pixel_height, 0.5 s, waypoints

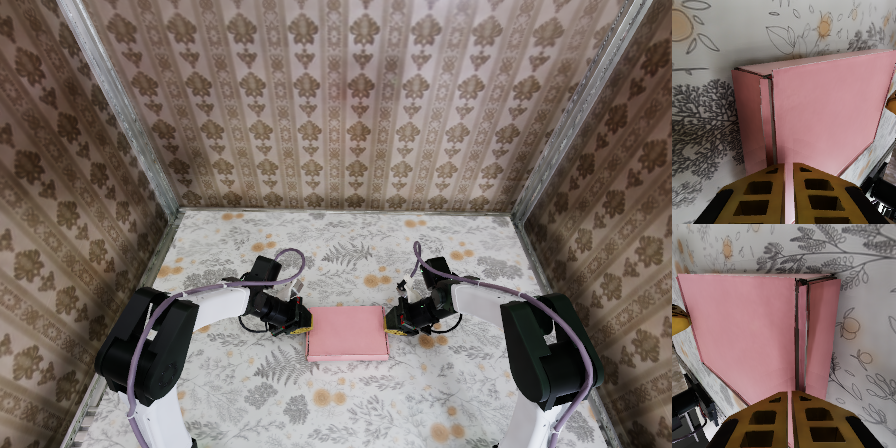R 129 814 395, -69 73 1, 73 69 0, 0. L -69 815 400, 68 73 2, 73 -68 3, 0. Camera 856, 0 74 67, 100 0 0

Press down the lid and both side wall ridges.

R388329036498500500500 L308330034498500501500
